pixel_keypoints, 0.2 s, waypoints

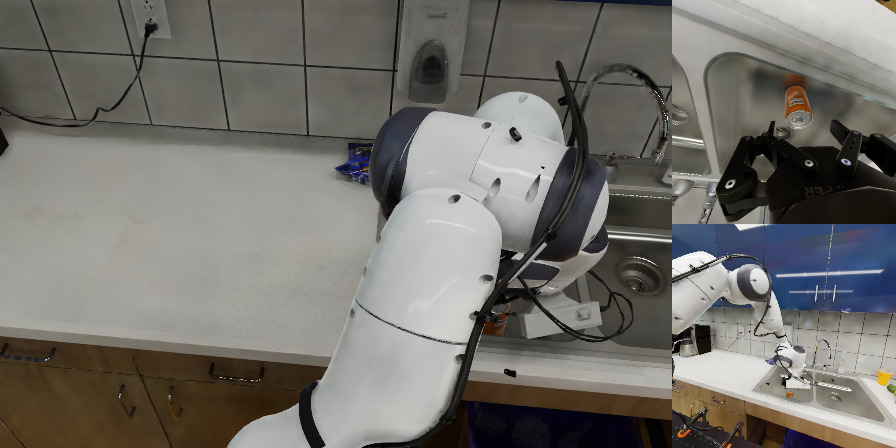R 329 147 1201, -8 41 91, -97 17 -16, 86. Camera 1177, 0 -69 -72

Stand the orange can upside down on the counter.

R691585504694608503644623503
